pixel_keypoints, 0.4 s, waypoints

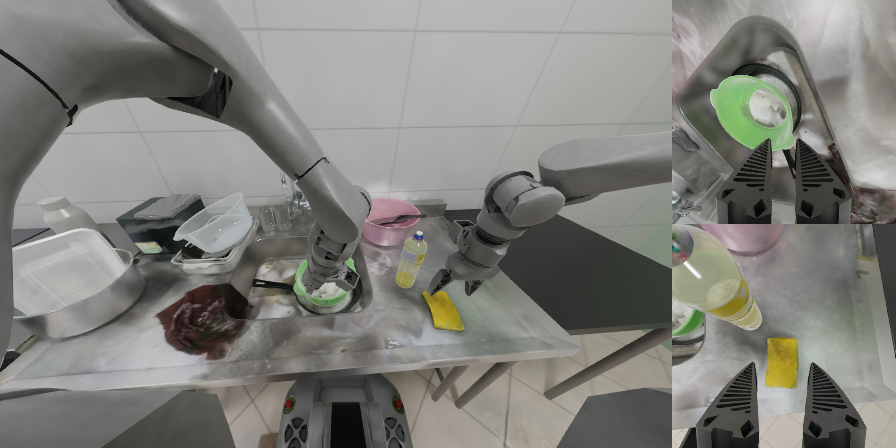R 332 196 548, 6 73 68, 100 -3 -5, 94. L -74 199 624, -23 52 82, -41 72 -57, 43. Base. Camera 718, -1 -84 -55

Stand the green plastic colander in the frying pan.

done
